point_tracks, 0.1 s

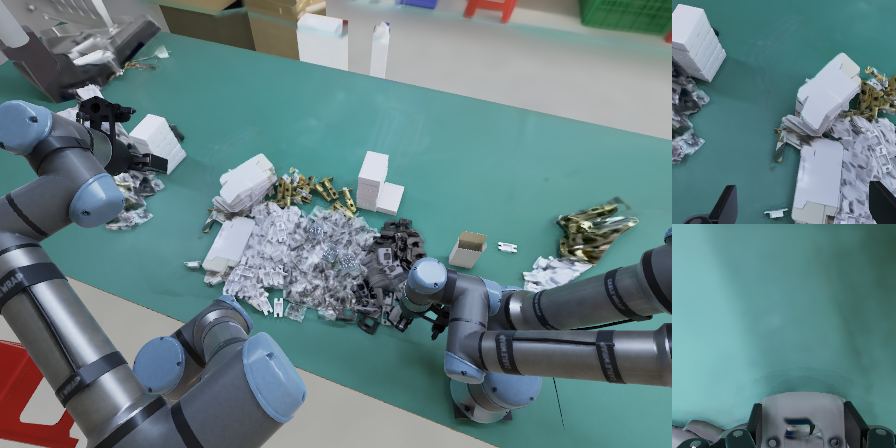R 203 270 1033, 2 53 85, -57 70 -42, 57. L -426 -123 813, 5 4 100, 100 4 -5, 88. Camera 1057, -2 -53 -85
0: (414.0, 304.2, 0.931)
1: (413.6, 307.6, 1.050)
2: (400.5, 329.5, 1.017)
10: (110.4, 157.2, 0.693)
11: (169.7, 169.9, 0.810)
12: (123.3, 168.5, 0.816)

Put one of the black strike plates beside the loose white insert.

0: (415.5, 301.1, 0.912)
1: (413.4, 307.3, 1.027)
2: (403.0, 324.7, 1.001)
